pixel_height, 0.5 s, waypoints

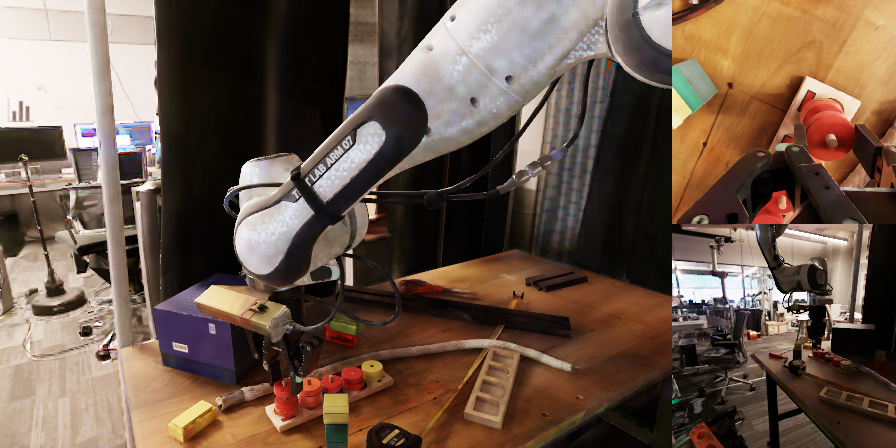R -88 400 589, 1 100 0, -82 0 57, 35. Camera 461, -1 25 97, 100 3 0

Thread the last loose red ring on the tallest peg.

R287391049500500501465
